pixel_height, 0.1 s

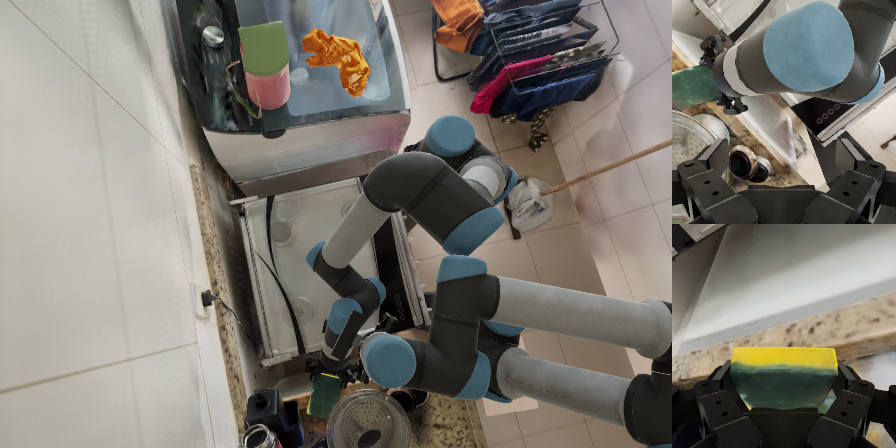R -18 1224 -195, -15 76 -64, 98 1 -22, 72. L 81 960 -79, 0 100 0, 47 0 88, 85. Camera 1273, 0 98 19, 100 0 0

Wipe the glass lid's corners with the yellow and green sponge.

R325369088500500500460
